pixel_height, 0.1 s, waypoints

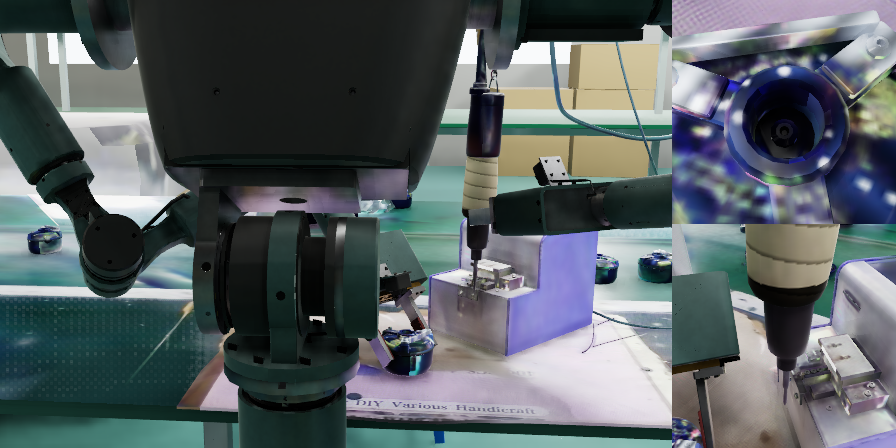R 199 172 856, -42 23 88, 91 2 42, 85. L 83 336 873, 45 72 -52, -76 0 -65, 64. Camera 366, 0 21 98, 100 0 0

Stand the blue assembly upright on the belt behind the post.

R513214193500500500501 L375318058500498499472
